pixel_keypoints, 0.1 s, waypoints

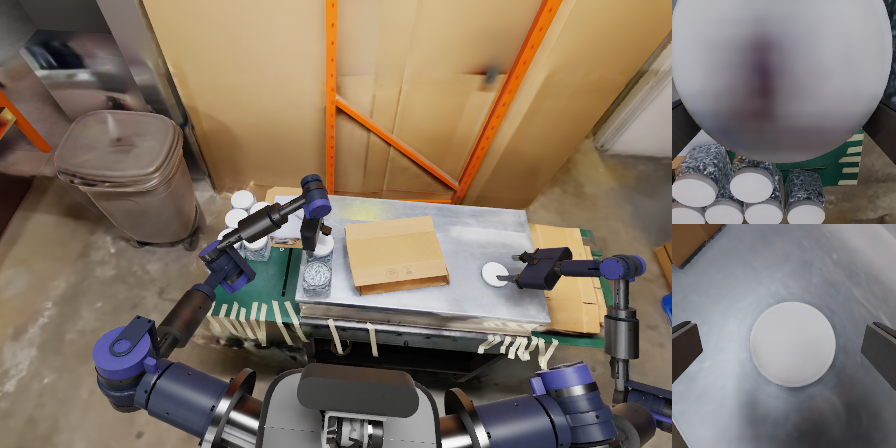R 562 143 1210, -44 10 89, 69 -60 40, 90. L -74 59 1242, -3 54 84, -17 83 -53, 89. Camera 1360, 2 -53 -85

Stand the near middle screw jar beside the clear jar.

R704562491661579492679546492 L477497502476541510480514493
